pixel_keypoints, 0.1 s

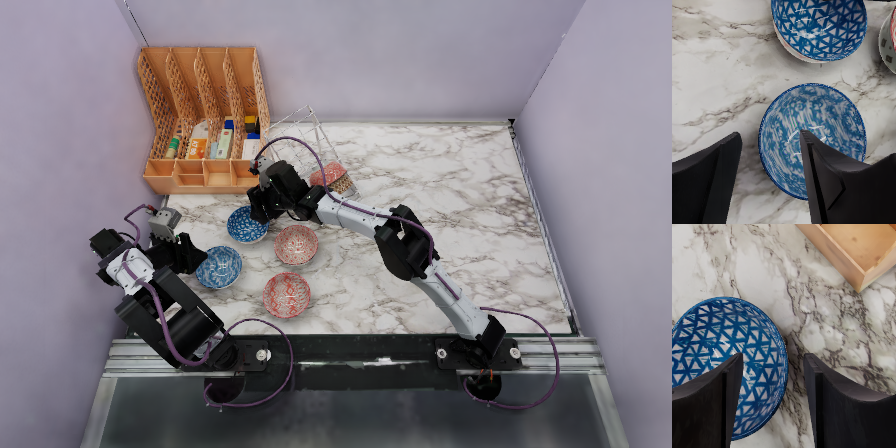R -215 -42 1053, -76 -6 65, 57 -55 61, 50. L -355 70 947, 42 -36 84, 91 17 -38, 50. Camera 961, 0 -49 -87

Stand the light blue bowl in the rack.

R453479500414488498434466503 L322574500372547498349537502
